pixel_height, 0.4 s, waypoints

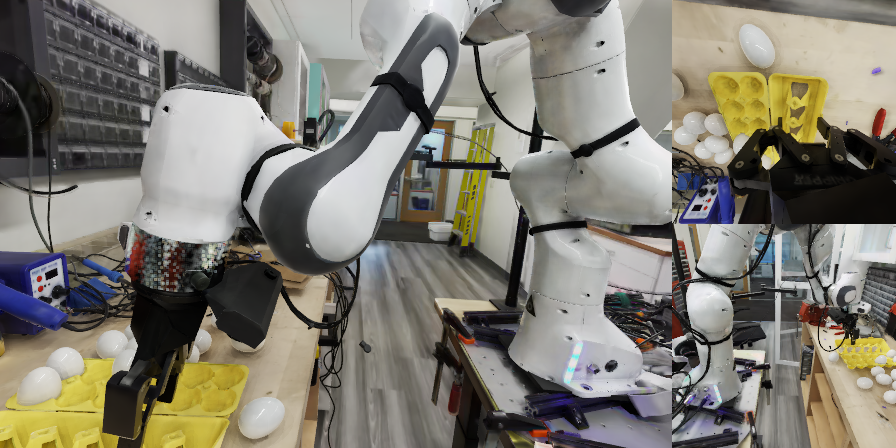R -184 287 307, -21 98 0, 3 0 -100, 64. Camera 366, 1 20 98, 100 -6 0

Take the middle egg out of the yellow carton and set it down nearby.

R122346080500500499500
